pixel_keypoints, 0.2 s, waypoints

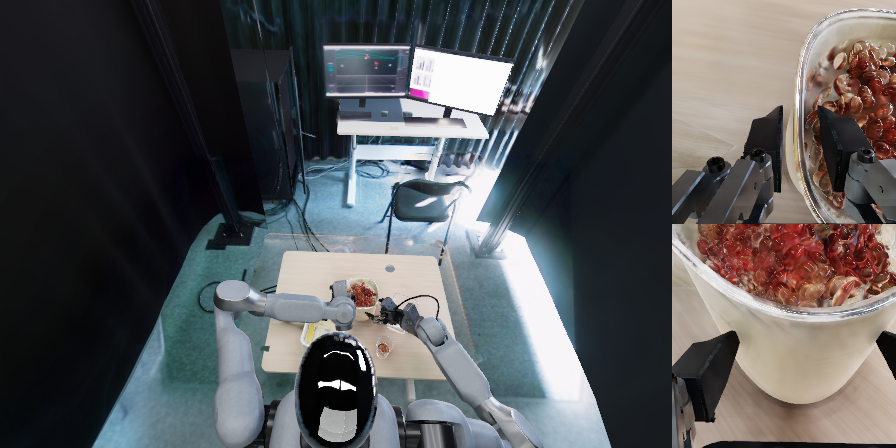R 151 351 1286, -63 -9 77, 68 -54 50, 82. L 39 302 1284, 7 4 100, 99 -15 -7, 23. Camera 1262, 0 -68 -73

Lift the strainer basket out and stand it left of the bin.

R557636500528633502541612498 L508615500512605501507605500
